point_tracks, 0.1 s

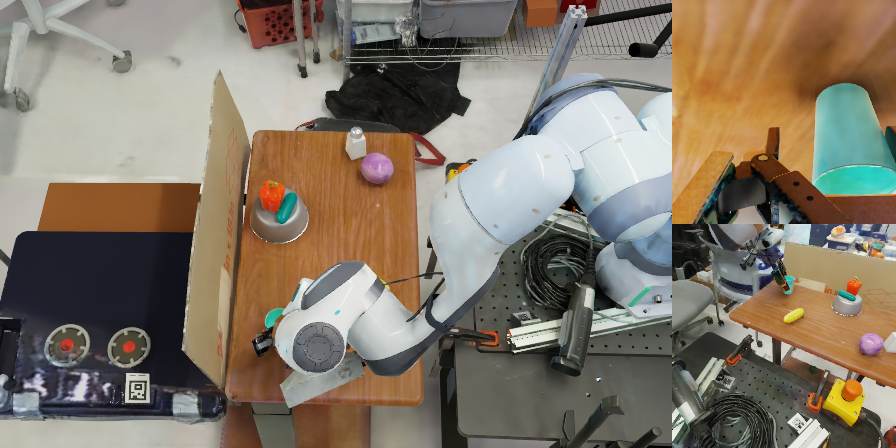R -89 184 1307, -19 6 98, -90 38 -20, 69. Camera 1250, 0 -52 -85
0: (295.5, 332.4, 1.189)
1: (308.9, 316.5, 1.316)
2: (263.4, 336.6, 1.298)

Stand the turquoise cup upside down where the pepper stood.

0: (288.2, 334.8, 1.196)
1: (290.7, 323.9, 1.318)
2: (266.0, 334.8, 1.307)
